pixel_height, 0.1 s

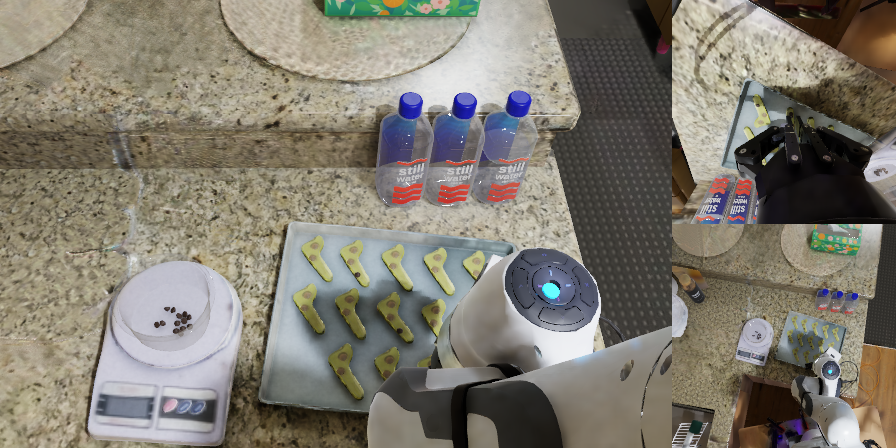R 138 784 356, -7 97 22, -95 0 -32, 12. Camera 812, 2 80 60, 100 -2 0

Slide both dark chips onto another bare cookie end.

R442384031502499501501
